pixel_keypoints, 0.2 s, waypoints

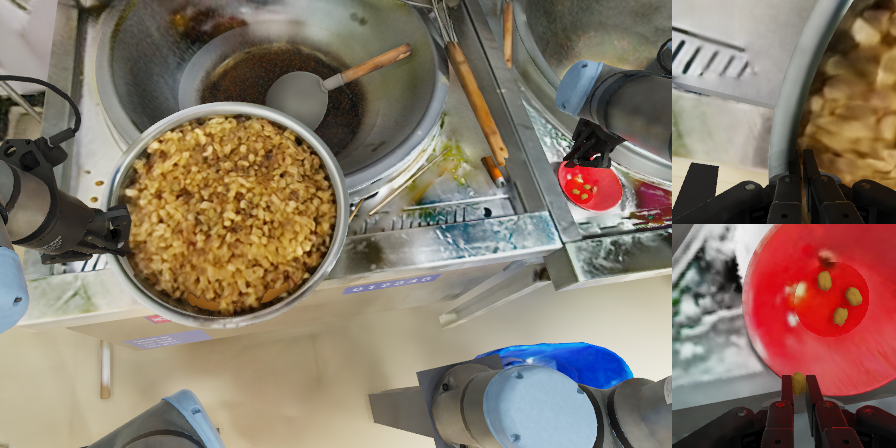R 504 -136 861, -10 40 91, -2 92 -40, 11. L -322 35 600, 11 29 95, 89 -46 4, 4. Camera 755, 10 -40 -91

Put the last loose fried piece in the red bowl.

R785387547743423542746444540 L224500500292530500280540500
